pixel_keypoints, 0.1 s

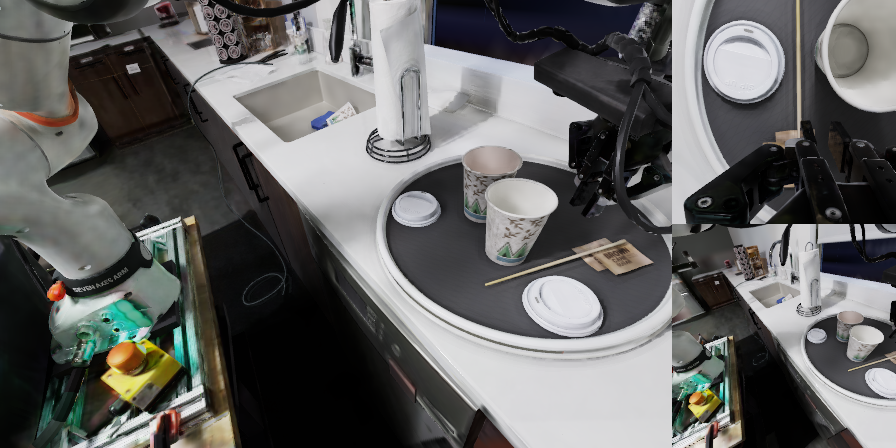R 325 -28 423, 5 74 68, -18 -66 73, 19. Camera 447, -15 -73 -67

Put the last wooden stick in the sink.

R795401603763529579739499582
